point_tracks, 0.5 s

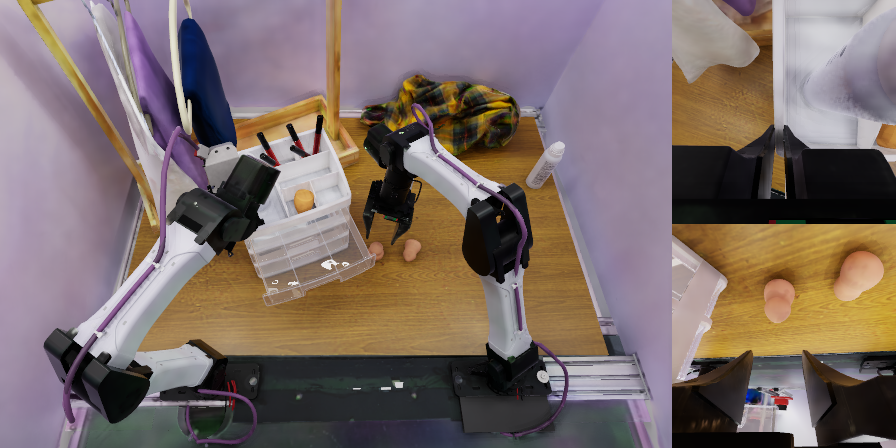R 103 22 970, -12 62 77, 96 26 -6, 52. L -191 -12 831, -27 -23 94, 93 -33 19, 8. Camera 958, 0 -50 -87
0: (393.4, 198.3, 0.877)
1: (366.2, 229.7, 0.972)
2: (397.0, 237.9, 0.968)
10: (241.4, 232.9, 0.718)
11: (244.7, 215.3, 0.833)
12: (230.5, 220.0, 0.828)

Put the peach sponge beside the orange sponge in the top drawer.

0: (391.4, 199.7, 0.902)
1: (367.2, 233.6, 0.993)
2: (397.5, 241.9, 0.983)
10: (241.9, 233.1, 0.720)
11: (243.3, 217.2, 0.835)
12: (233.4, 220.5, 0.831)
